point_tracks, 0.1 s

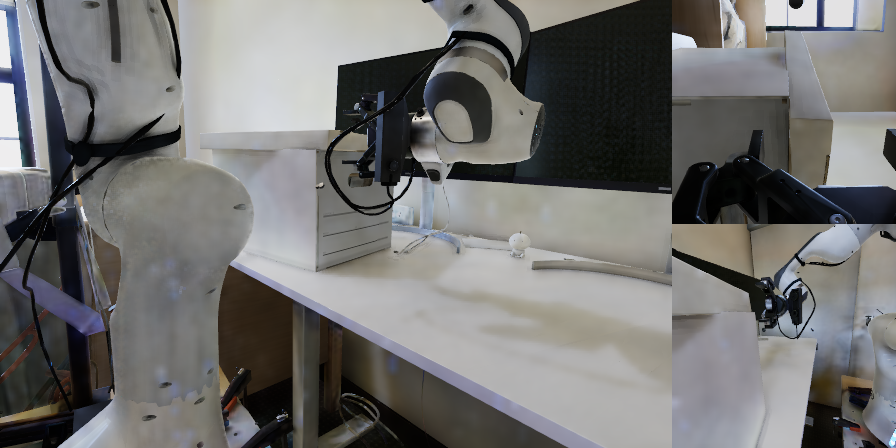R 18 -168 725, -73 -13 67, 2 -98 -17, 88. Camera 248, 2 -98 -18
0: (397.4, 136.3, 0.645)
1: (344.9, 165.9, 0.734)
2: (346.0, 109.3, 0.716)

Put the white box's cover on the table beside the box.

0: (389.2, 137.5, 0.662)
1: (338.3, 166.3, 0.750)
2: (339.2, 110.9, 0.731)
